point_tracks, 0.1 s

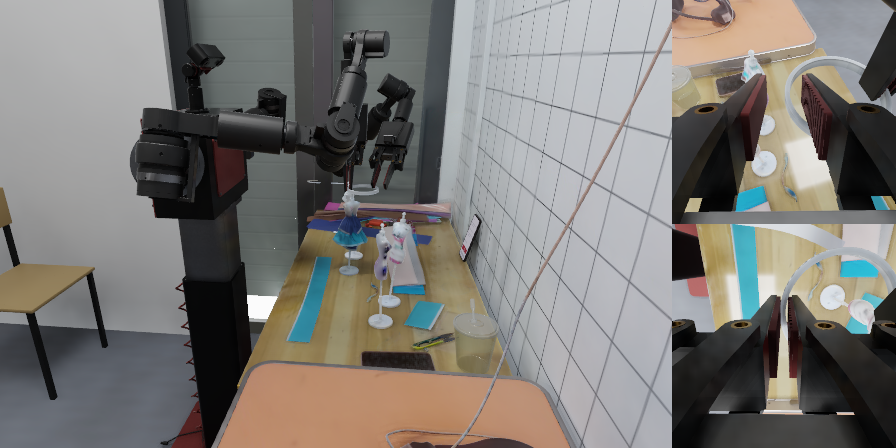R 34 -106 1193, 0 94 35, 99 4 -10, 5. L 120 -114 1183, -30 80 -52, -93 -12 35, 26. Camera 640, 0 -94 -34
0: (349.0, 141.5, 1.152)
1: (343.9, 185.3, 1.195)
2: (353.0, 185.5, 1.192)
10: (390.5, 150.6, 1.246)
11: (372.0, 181.3, 1.191)
12: (388.4, 182.8, 1.175)

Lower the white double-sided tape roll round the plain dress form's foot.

0: (349.1, 141.5, 1.152)
1: (344.9, 185.3, 1.194)
2: (352.1, 185.5, 1.192)
10: (390.1, 151.1, 1.244)
11: (371.3, 181.9, 1.190)
12: (388.2, 183.5, 1.174)
